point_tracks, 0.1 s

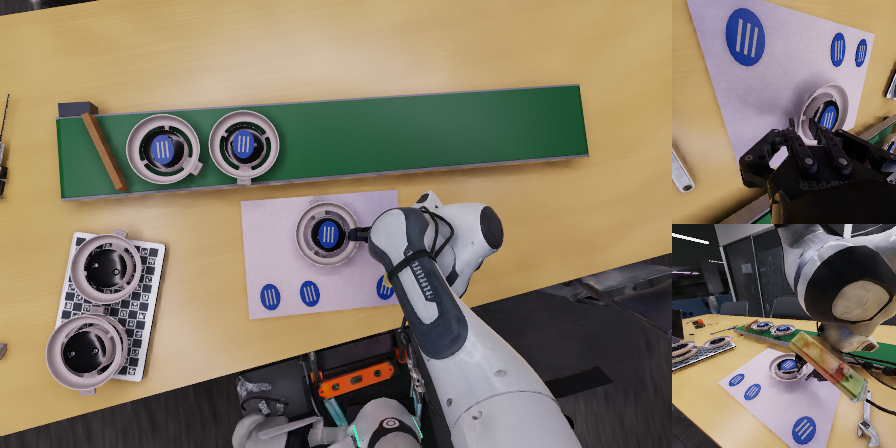R 51 28 864, -55 7 83, -83 -3 -55, 32. Camera 893, 9 -6 -99
0: (393.9, 233.5, 0.764)
1: (367.3, 236.2, 0.878)
2: (349.0, 236.0, 0.849)

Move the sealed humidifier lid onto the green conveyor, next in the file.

0: (394.2, 232.1, 0.763)
1: (368.2, 234.4, 0.878)
2: (349.7, 234.2, 0.850)
